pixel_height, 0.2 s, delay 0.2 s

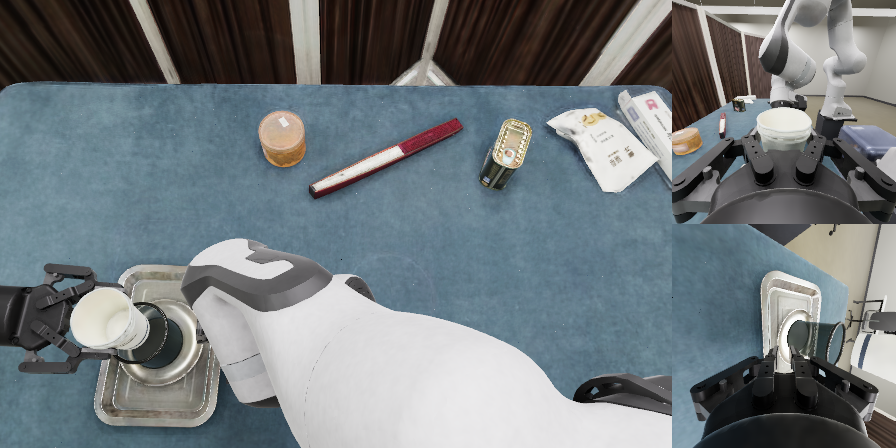R -189 785 124, -67 74 2, -74 -67 1, 18. L -287 647 123, 99 15 -2, -2 0 -100, 68. Camera 848, 1 93 37, 100 -1 0

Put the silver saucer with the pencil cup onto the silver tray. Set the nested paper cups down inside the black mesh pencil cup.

R219337074499500500499 L114321192500500499501
